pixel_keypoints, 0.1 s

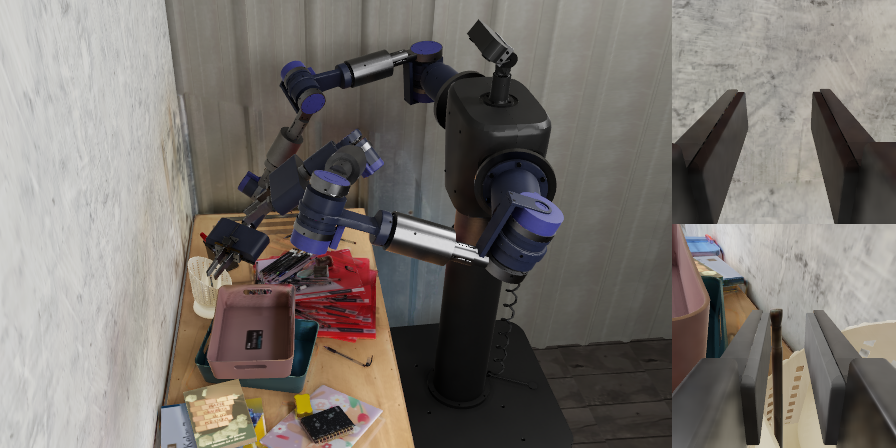R -331 131 1909, -43 67 -60, -90 -34 27, 15. L -209 -22 1704, -78 56 26, 13 56 -82, 28. Camera 1333, 0 -83 -56

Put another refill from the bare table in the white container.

R403516499385564500376559498 L452445501415495503415481500
